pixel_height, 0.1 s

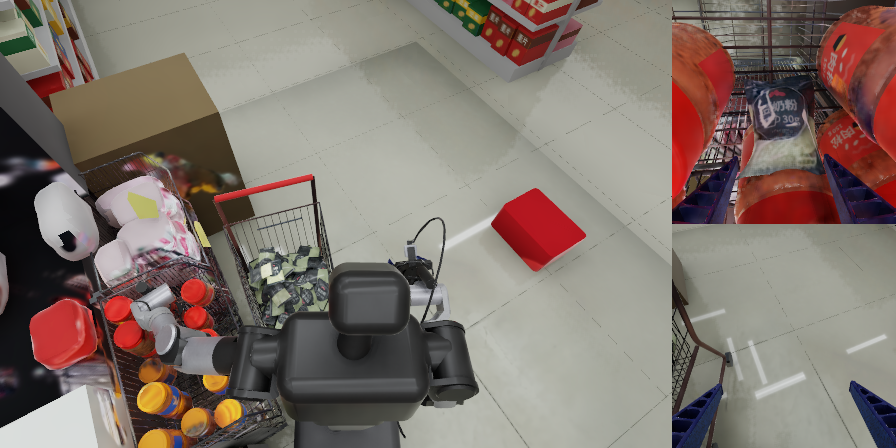R 263 1273 604, -11 60 79, 99 -1 14, 103. L -632 1400 403, -16 99 4, -85 -11 -52, 70. Camera 1485, 0 86 51, 100 0 0

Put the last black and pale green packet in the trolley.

L172320081500500500501
